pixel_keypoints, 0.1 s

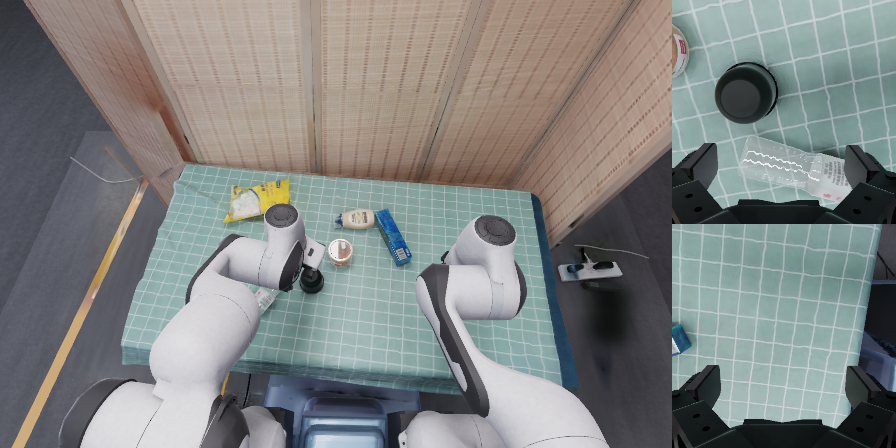R 275 169 913, 0 49 87, 0 87 -49, 85. L -116 142 1051, -1 49 87, -36 81 -46, 85. Camera 1176, 1 -48 -88

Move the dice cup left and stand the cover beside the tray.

L467545548462592546478549542
